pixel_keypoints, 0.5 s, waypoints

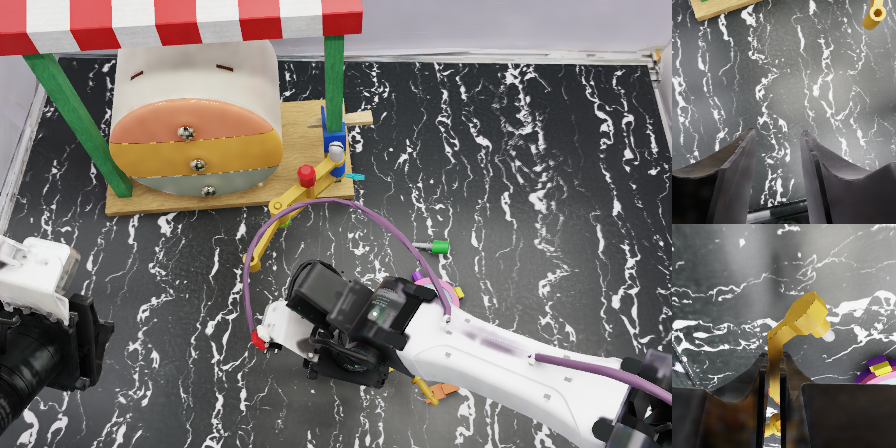R 31 192 784, -24 41 88, 17 -88 45, 9. L -265 105 635, 19 -47 86, 97 22 -10, 33. Camera 853, 0 -44 -90

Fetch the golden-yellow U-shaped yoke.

R430733474414771478416747473 L182767500276653500234638500
